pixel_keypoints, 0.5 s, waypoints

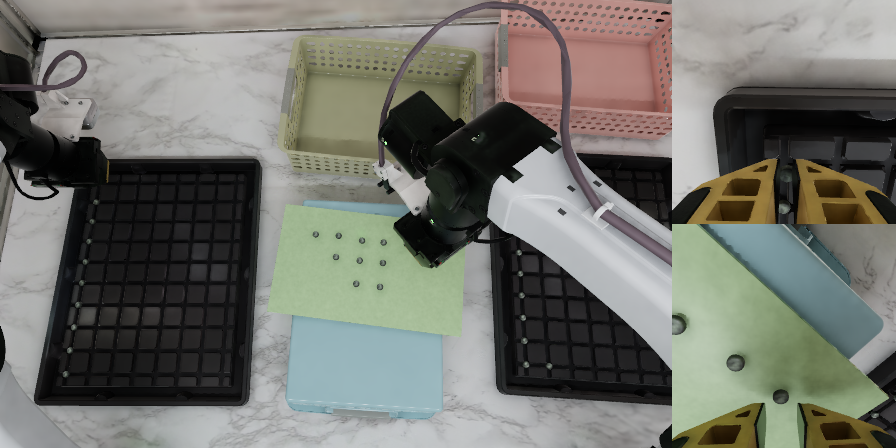R 126 26 607, 2 34 94, 80 -57 19, 18. L -373 -76 720, 1 12 99, 100 0 -1, 7. Camera 694, -1 -32 -95

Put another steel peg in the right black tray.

R612486518585543516604521514 L214401510269432508255431509
